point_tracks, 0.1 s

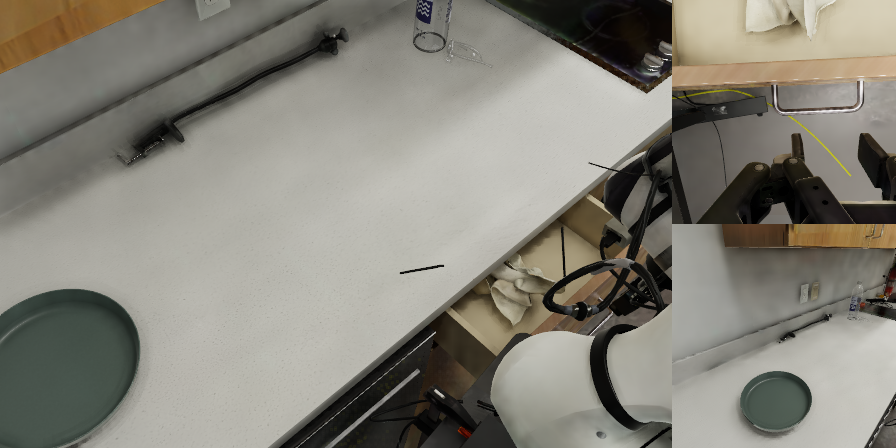R 457 119 1086, -16 48 86, 77 -48 41, 46. Camera 1113, 0 -63 -78
0: (671.4, 267.2, 0.982)
1: (614.3, 311.0, 1.072)
2: (639.4, 289.1, 1.099)

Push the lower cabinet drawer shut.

0: (669.0, 288.8, 1.006)
1: (615.1, 331.1, 1.096)
2: (638.9, 307.7, 1.123)
